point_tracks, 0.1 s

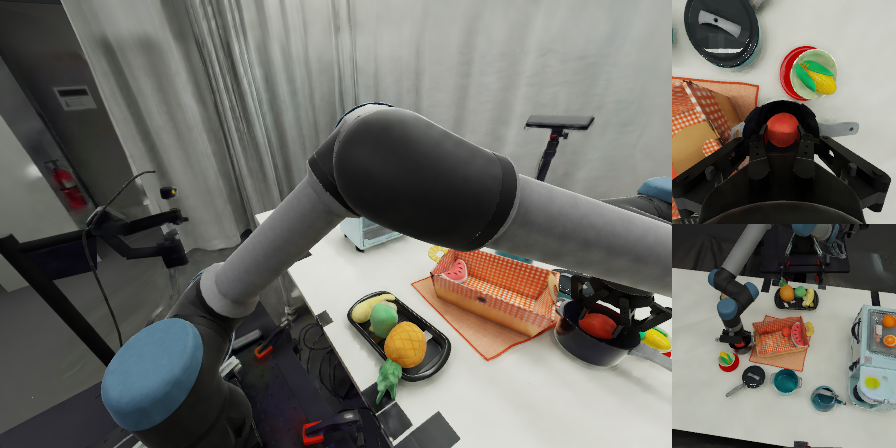R 555 203 508, 11 87 47, 50 36 -78, 42. Camera 558, -10 -87 -48
0: (627.3, 276.7, 0.451)
1: (581.6, 311.3, 0.532)
2: (621.9, 331.4, 0.484)

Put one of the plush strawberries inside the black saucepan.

0: (623.8, 282.9, 0.458)
1: (590.9, 322.2, 0.524)
2: (604.8, 329.4, 0.507)
